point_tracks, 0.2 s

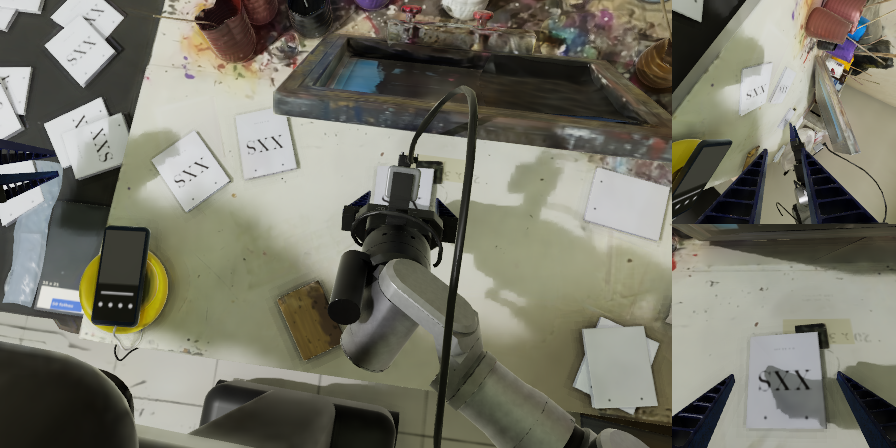R 103 -39 845, 14 -54 83, 99 12 -10, 103. L -405 -85 778, 85 -20 49, 24 -69 -69, 36. Camera 875, -7 -20 -98
0: (399.3, 243.5, 0.746)
1: (363.4, 194.3, 0.851)
2: (443.4, 203.1, 0.840)
10: (-52.0, 177.2, 0.719)
11: (47.0, 148.3, 0.758)
12: (51.8, 178.4, 0.797)

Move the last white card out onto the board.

0: (398.9, 245.3, 0.754)
1: (363.2, 196.4, 0.860)
2: (442.8, 205.3, 0.848)
10: (-51.9, 177.3, 0.719)
11: (47.1, 148.4, 0.758)
12: (51.9, 178.4, 0.797)
